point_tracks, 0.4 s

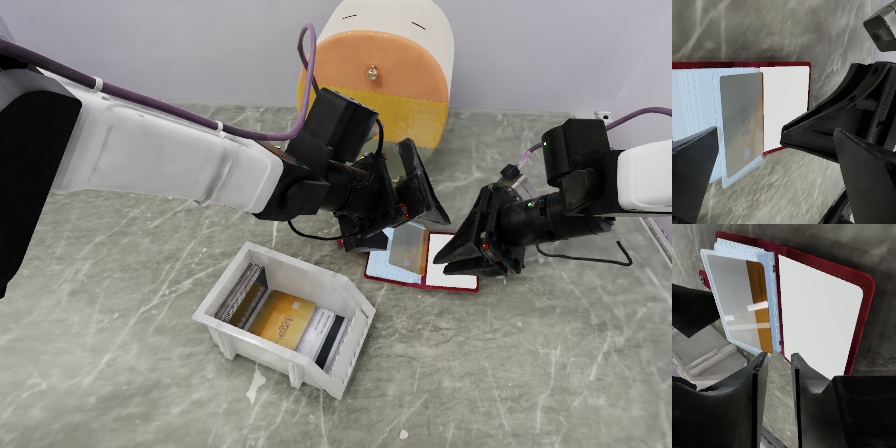R 154 49 586, -64 21 73, 67 61 41, 21. L 105 5 581, 70 11 71, 69 -37 -62, 91. Camera 501, 3 -66 -75
0: (532.3, 243.9, 0.498)
1: (438.6, 250.8, 0.578)
2: (455.4, 268.0, 0.595)
10: (353.6, 217.7, 0.497)
11: (446.3, 212.1, 0.547)
12: (381.7, 241.8, 0.616)

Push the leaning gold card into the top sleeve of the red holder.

0: (540.5, 231.9, 0.488)
1: (442.6, 236.1, 0.566)
2: (458.8, 254.1, 0.585)
10: (352.8, 218.5, 0.498)
11: (445.4, 213.3, 0.548)
12: (380.5, 243.0, 0.617)
